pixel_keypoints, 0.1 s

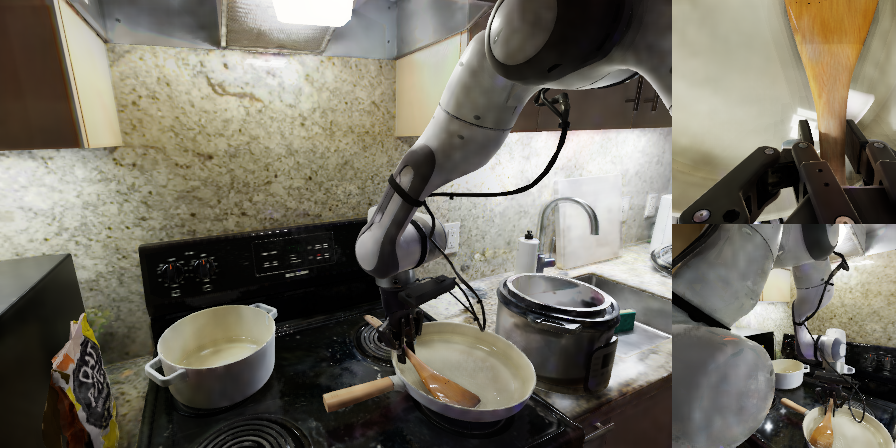R 159 296 760, 16 98 9, -78 18 -60, 29. Camera 584, -3 -97 -25

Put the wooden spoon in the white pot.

R562616496573690485567695507
